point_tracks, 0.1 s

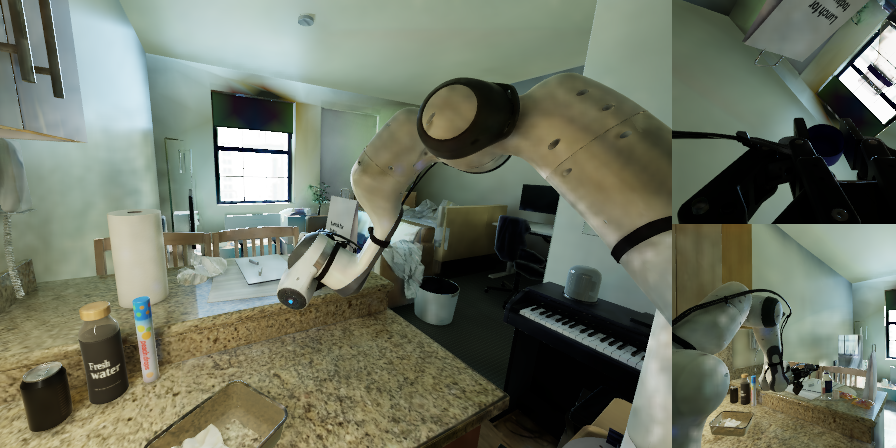R -53 37 914, 14 -37 92, -80 50 33, 30. Camera 540, 3 -98 -19
0: (312.3, 251.5, 0.804)
1: (326.0, 231.2, 0.906)
2: (314.4, 238.5, 0.922)

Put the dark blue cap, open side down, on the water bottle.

0: (303.6, 242.3, 0.859)
1: (316.2, 223.1, 0.958)
2: (310.9, 223.5, 0.963)
